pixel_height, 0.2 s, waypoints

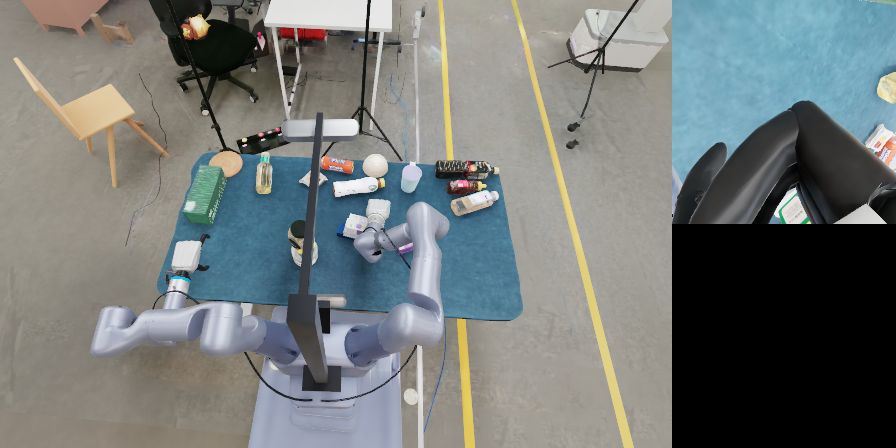R 126 1135 660, -34 94 6, 15 -1 99, 94, tips -25 76 135, -35 157 140, -32 79 89, -45 82 71, -59 81 57. L -451 1100 513, 28 85 45, 5 -48 88, 93, tips -1 76 137, 13 156 144, 18 81 91, 33 83 75, 50 82 65. Camera 1274, 0 87 50, 100 0 0

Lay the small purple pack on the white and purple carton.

R391228118499473500506t500501499i500500500 L207253173500500500505t500501499i500499500
